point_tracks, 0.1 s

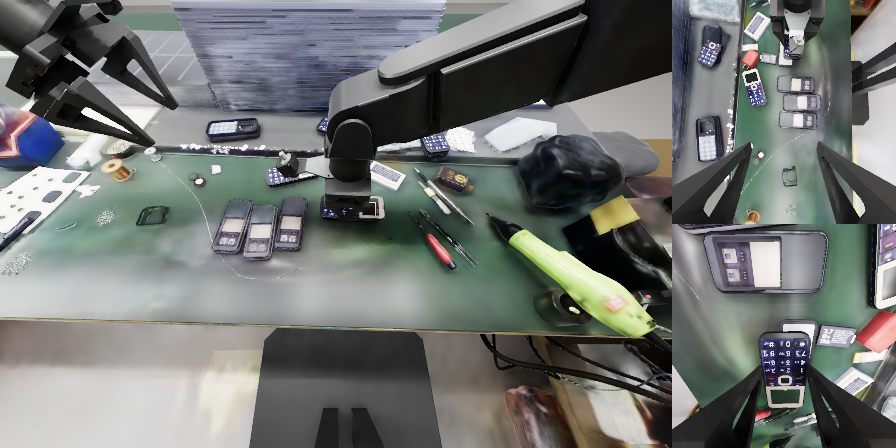R 17 -38 395, -1 50 86, 5 -86 50, 52. L -234 -137 276, 48 44 76, 0 87 -50, 75. Base. Camera 382, -1 -50 -87
0: (350.0, 151.7, 0.292)
1: (344.9, 219.9, 0.377)
2: (345.9, 188.0, 0.414)
10: (-0.1, 5.2, 0.185)
11: (138.2, 142.9, 0.253)
12: (169.6, 97.2, 0.300)
base: (0.000, 0.000, 0.000)

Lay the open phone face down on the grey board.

0: (352.1, 148.0, 0.298)
1: (346.5, 206.6, 0.394)
2: (347.1, 192.9, 0.410)
10: (0.4, 5.7, 0.185)
11: (138.0, 143.4, 0.253)
12: (170.0, 97.3, 0.300)
base: (0.000, 0.000, -0.001)
